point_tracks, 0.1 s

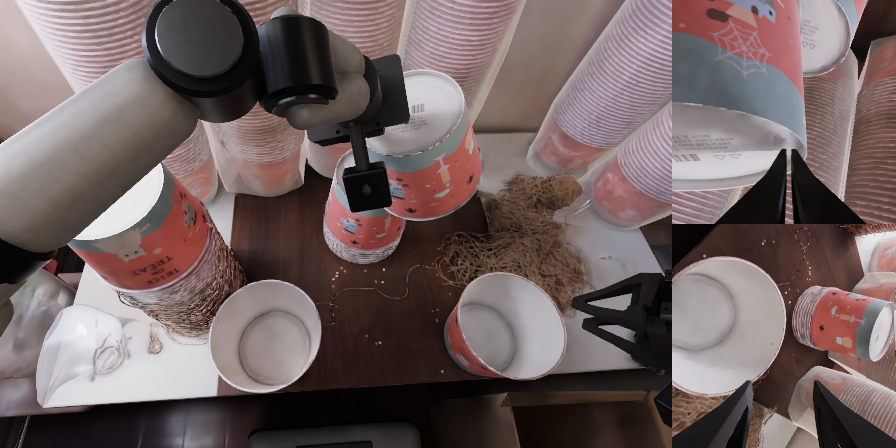R 305 109 438, -62 8 78, -57 -73 -38, 38. L 33 -126 441, 19 -5 98, -97 16 20, 3. Camera 693, 4 -47 -88
0: (735.5, 329.1, 0.344)
1: (595.8, 329.1, 0.449)
2: (580.9, 298.6, 0.427)
10: (347.8, 89.3, 0.323)
11: (354.3, 122.2, 0.443)
12: (372.8, 118.2, 0.439)

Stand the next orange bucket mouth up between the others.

0: (739.7, 326.6, 0.348)
1: (594.7, 326.8, 0.447)
2: (585.1, 293.6, 0.421)
10: (330.1, 120.0, 0.333)
11: (356.7, 141.5, 0.449)
12: (371.9, 136.3, 0.442)
